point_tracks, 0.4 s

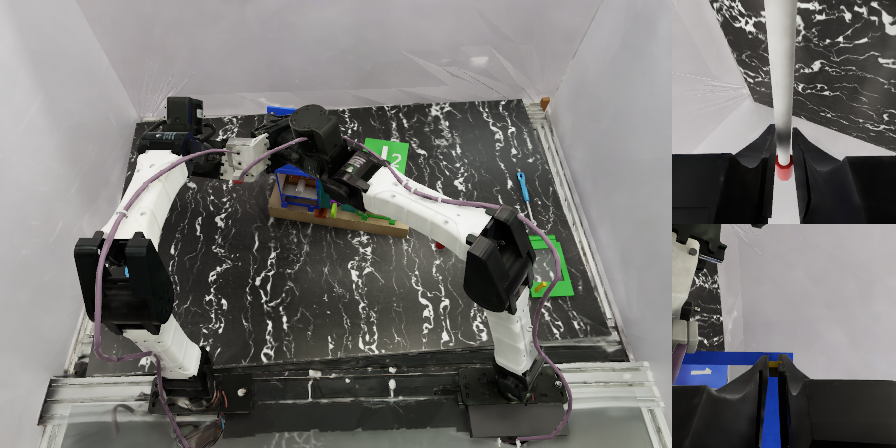R -128 -190 861, -75 -42 51, 2 -79 -62, 9. L -288 -138 986, 6 -6 100, -12 99 7, 11. Camera 967, -3 -51 -86
0: (314.2, 143.7, 0.800)
1: (268.2, 129.4, 0.870)
2: (267.1, 115.2, 0.852)
10: (178.7, 154.4, 0.866)
11: (200.4, 166.7, 0.987)
12: (201.9, 152.4, 0.985)

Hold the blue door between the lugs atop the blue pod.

0: (314.2, 143.7, 0.800)
1: (268.0, 127.3, 0.867)
2: (267.3, 117.4, 0.855)
10: (187.5, 154.9, 0.869)
11: (212.4, 164.4, 0.988)
12: (213.5, 155.1, 0.987)
